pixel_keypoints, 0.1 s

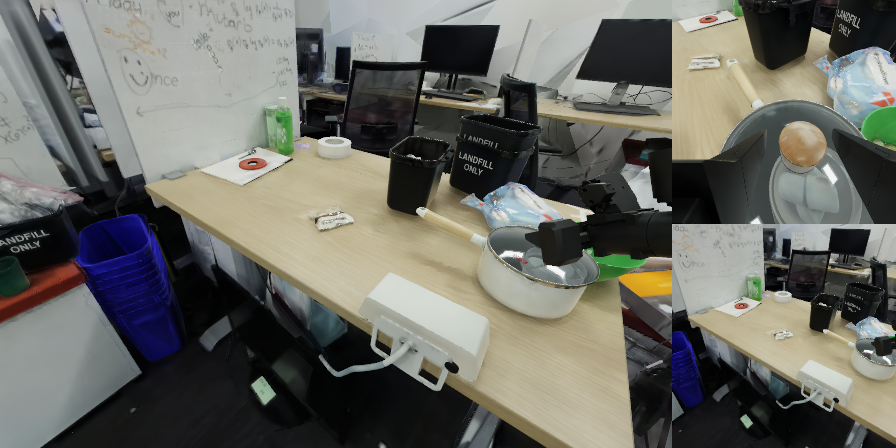R 361 18 494, -29 3 96, 95 -15 29, 60. Camera 395, 2 -84 -54

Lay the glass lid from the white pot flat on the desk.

R797519505699520516716515492
